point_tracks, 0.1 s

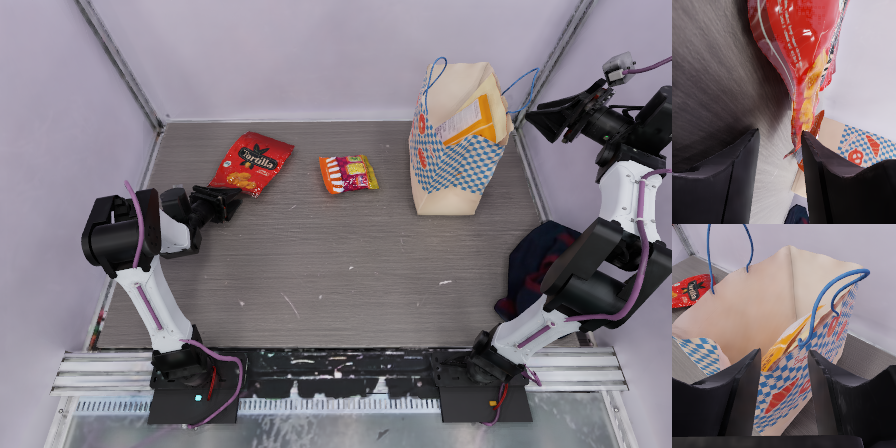R 409 -228 727, -66 -63 41, 75 -54 38, 40. L -280 -78 1007, 32 -55 77, 11 -79 -61, 33. Camera 855, -1 -50 -87
0: (595.8, 142.8, 0.678)
1: (530.9, 116.9, 0.716)
2: (547.0, 104.6, 0.739)
10: (210.7, 219.5, 0.914)
11: (235.2, 188.0, 0.991)
12: (236.4, 204.0, 1.023)

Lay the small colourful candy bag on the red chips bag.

0: (595.8, 142.9, 0.678)
1: (530.9, 117.0, 0.716)
2: (547.0, 104.6, 0.739)
10: (208.2, 222.5, 0.871)
11: (239.4, 189.8, 0.941)
12: (238.9, 207.2, 0.979)
